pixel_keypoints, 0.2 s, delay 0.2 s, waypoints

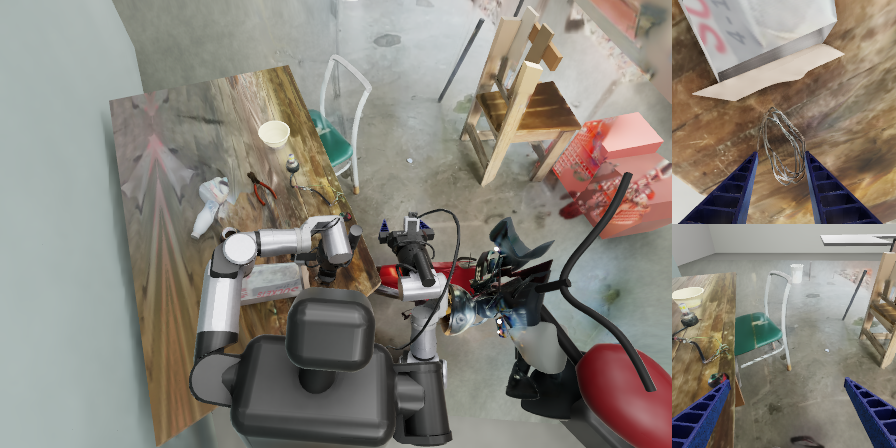R 210 -12 1185, -9 -68 73, 100 -7 6, 103. L -32 177 1236, -16 48 86, 15 -85 50, 45. Camera 1185, 2 -53 -85

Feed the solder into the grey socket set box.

L487539513484554507486574513
